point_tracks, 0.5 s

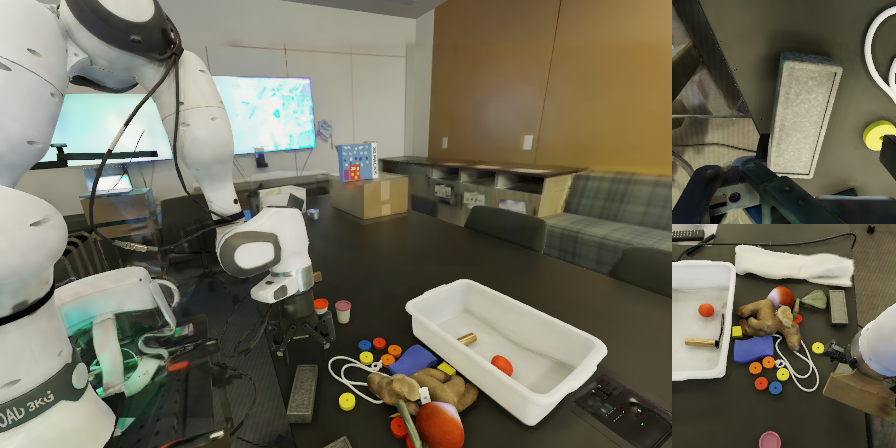R -67 305 611, 14 98 13, 99 -14 4, 77. Camera 553, -5 -95 -30
0: (297.5, 309.9, 0.595)
1: (284.3, 364.1, 0.609)
2: (327.4, 356.9, 0.613)

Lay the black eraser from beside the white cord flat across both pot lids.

0: (296.1, 321.9, 0.559)
1: (279.8, 369.7, 0.595)
2: (323.7, 368.6, 0.591)
